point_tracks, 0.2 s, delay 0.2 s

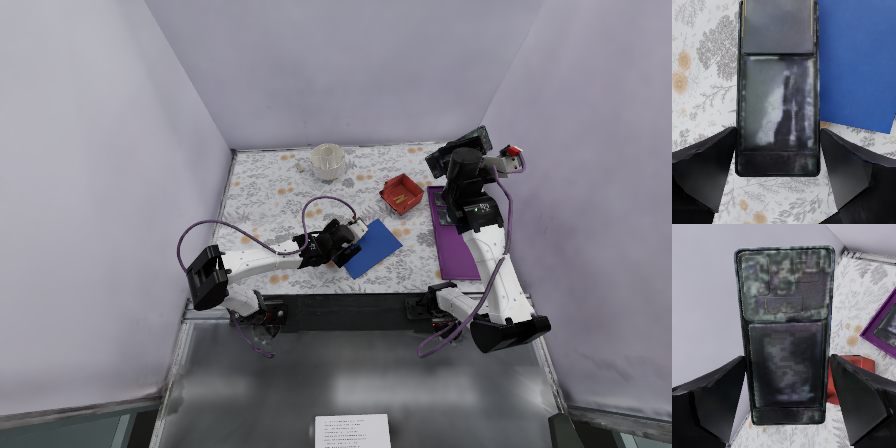R 332 -184 720, 49 -66 57, 54 74 40, 76. L 3 73 926, 34 -17 92, 65 75 -10, 76. Camera 952, -6 -48 -87
0: (447.0, 181.5, 0.652)
1: (451.5, 140.9, 0.701)
2: (464.2, 170.7, 0.739)
10: (323.7, 254.5, 0.815)
11: (345.9, 255.5, 0.921)
12: (328.0, 234.6, 0.931)

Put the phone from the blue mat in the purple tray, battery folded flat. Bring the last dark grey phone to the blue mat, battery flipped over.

0: (460.3, 189.2, 0.693)
1: (467.0, 174.2, 0.786)
2: (474.0, 199.4, 0.786)
10: (339.5, 263.8, 0.857)
11: (366.4, 257.5, 0.938)
12: (349.3, 244.8, 0.965)
